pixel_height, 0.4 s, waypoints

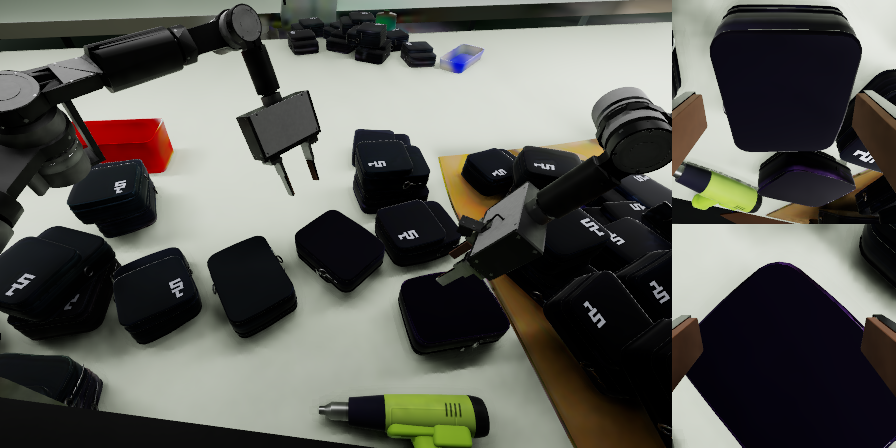R 200 457 326, -43 89 12, 51 14 85, 66. L -71 433 522, 28 92 -27, 70 0 71, 61. Base. Head 6 47. Camera 612, 0 73 68, 100 0 0

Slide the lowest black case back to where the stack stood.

R465270152497494498501 L302182179500500500499 B500500500
